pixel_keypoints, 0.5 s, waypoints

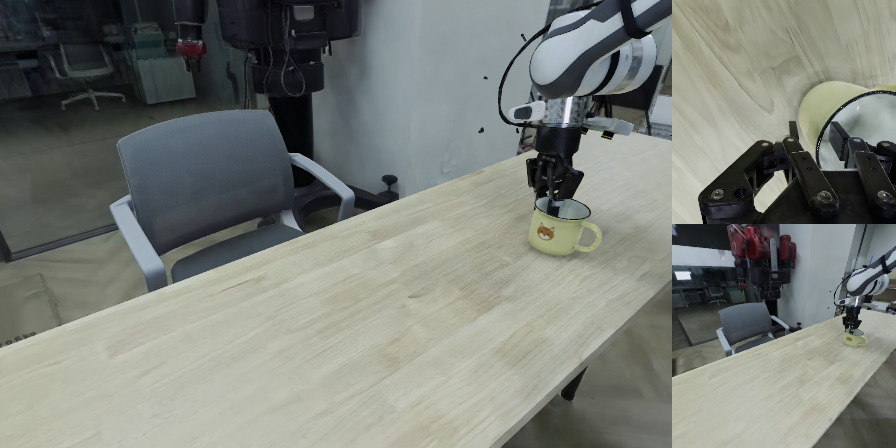R 419 -31 805, 4 93 35, 14 35 -93, 37. Camera 448, -2 -86 -50

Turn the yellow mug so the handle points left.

R719388498701472496718484503
